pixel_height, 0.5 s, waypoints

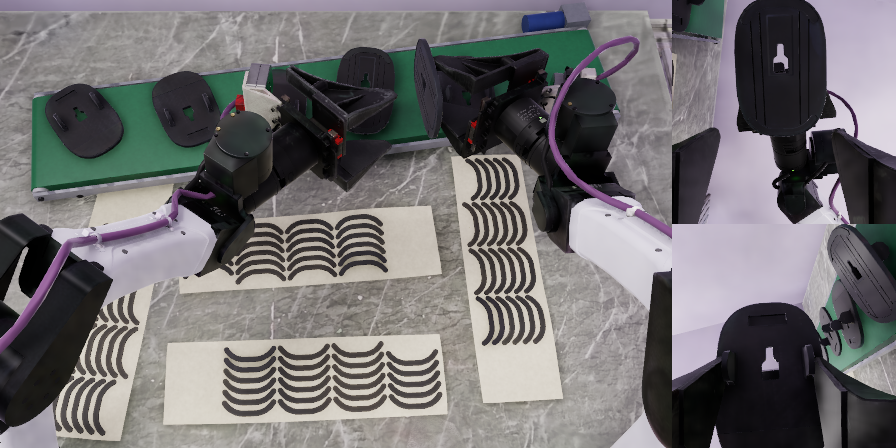R 147 680 477, -50 24 83, 2 96 -26, 65. L 65 674 419, 73 10 67, -1 -99 16, 85. Camera 863, 2 92 39, 100 -2 0

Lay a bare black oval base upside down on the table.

R444084183500500500484 L428132197495519505501
